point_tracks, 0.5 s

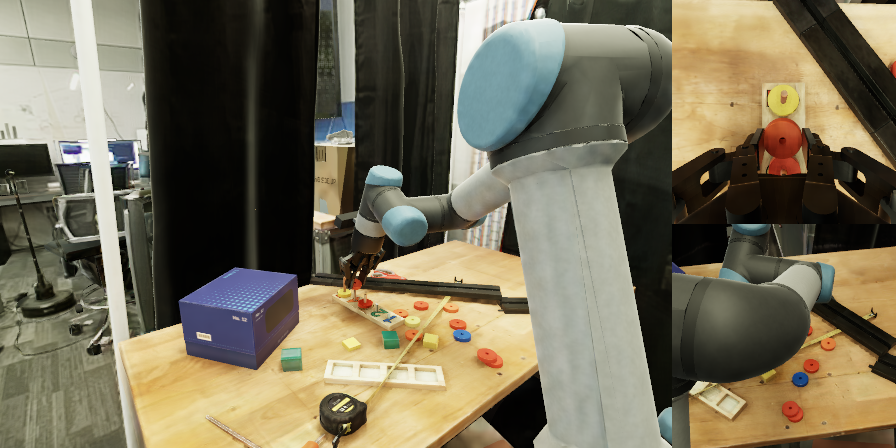R 51 142 935, -19 85 50, 79 -17 59, 33. Camera 444, -3 -97 -25
0: (367.0, 241.1, 0.875)
1: (348.1, 282.7, 0.919)
2: (363.8, 277.2, 0.951)

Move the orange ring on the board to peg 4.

0: (362.4, 239.8, 0.887)
1: (349.7, 283.1, 0.927)
2: (360.6, 279.3, 0.949)
